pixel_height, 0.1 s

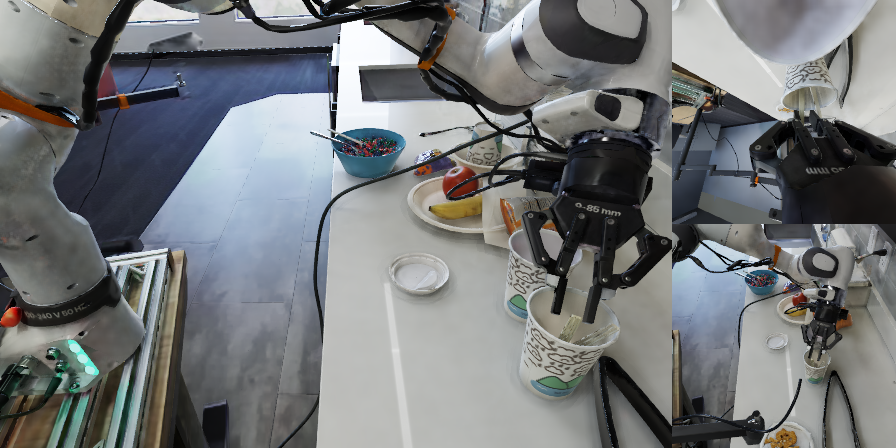R 228 309 302, -33 71 -63, 89 0 -46, 26. Camera 446, -2 55 83, 100 4 0

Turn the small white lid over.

R573302141500500500501
